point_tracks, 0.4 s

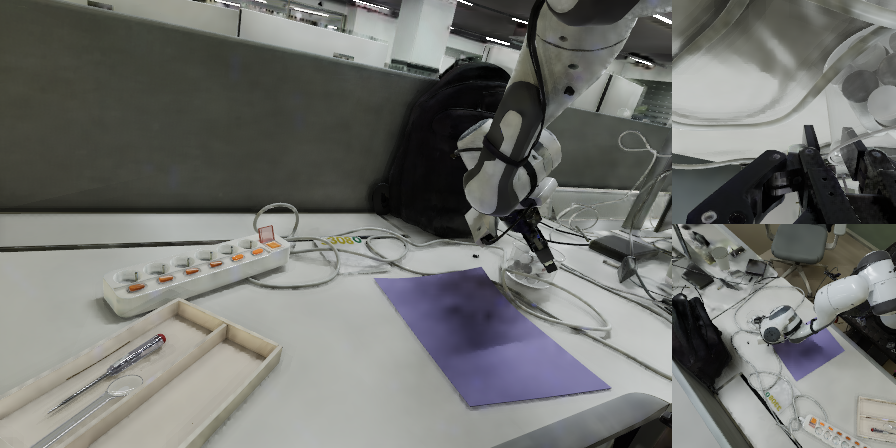R 456 84 849, 57 78 27, 15 -42 89, 25. Camera 366, 18 -92 -36
0: (523.6, 219.8, 0.816)
1: (551.9, 268.9, 0.829)
2: (545.0, 258.1, 0.869)

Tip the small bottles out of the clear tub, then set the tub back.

0: (524.3, 219.0, 0.815)
1: (552.8, 267.8, 0.828)
2: (546.0, 257.3, 0.867)
